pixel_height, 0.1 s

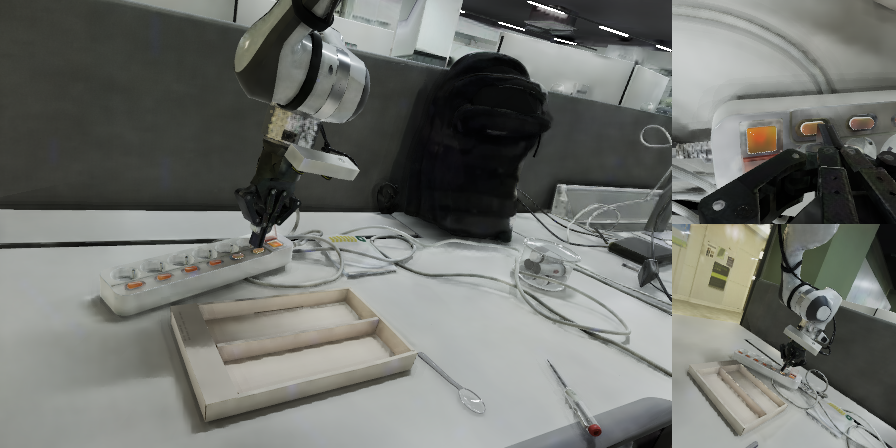R -77 305 675, -14 98 -13, -68 -19 -71, 0. Camera 370, 7 35 93, 98 -18 0

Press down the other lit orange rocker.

R265238070499499499501
